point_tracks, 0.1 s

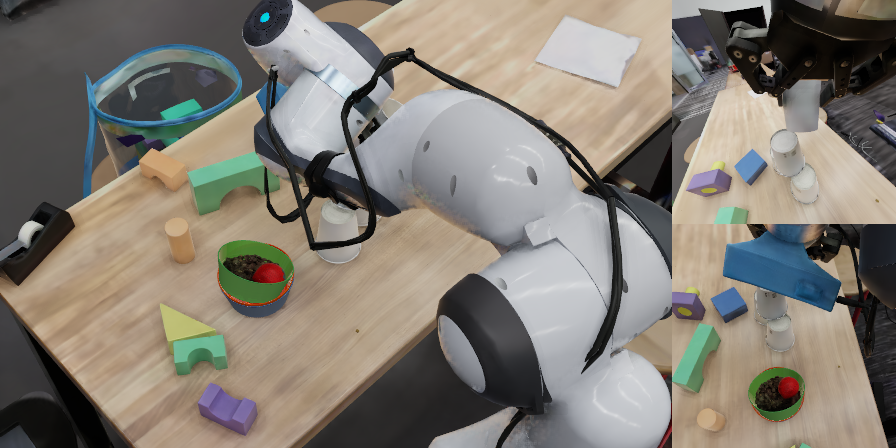R 62 -132 1235, 41 28 87, 37 82 -44, 67. Camera 1130, 0 -63 -78
0: (346.0, 99.7, 1.130)
1: (367.1, 110.7, 1.254)
2: (390.4, 156.8, 1.215)

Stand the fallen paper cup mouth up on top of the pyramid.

0: (324.3, 103.2, 1.129)
1: (356.2, 101.6, 1.247)
2: (385.5, 144.4, 1.210)
